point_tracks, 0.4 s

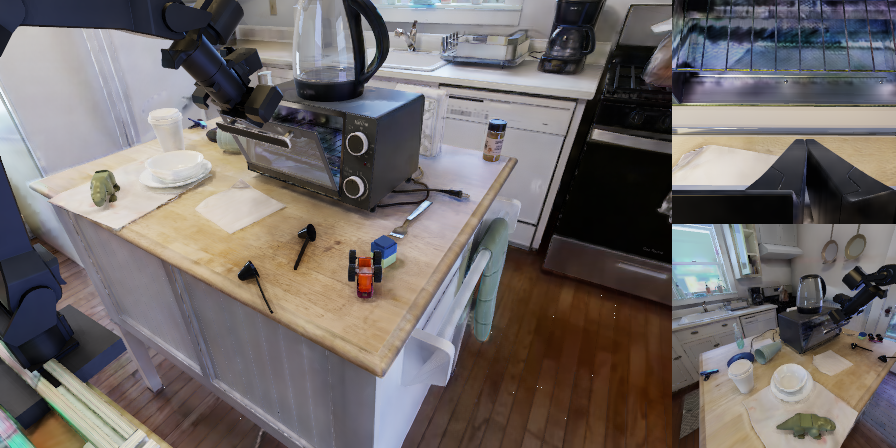R -152 -196 726, 39 38 84, 81 30 -51, 0. Camera 419, -2 -84 -55
0: (217.1, 78.9, 0.625)
1: (254.0, 122.0, 0.731)
2: (261.2, 123.6, 0.721)

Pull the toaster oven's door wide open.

0: (208.2, 90.7, 0.619)
1: (246.7, 132.5, 0.725)
2: (253.9, 134.4, 0.715)
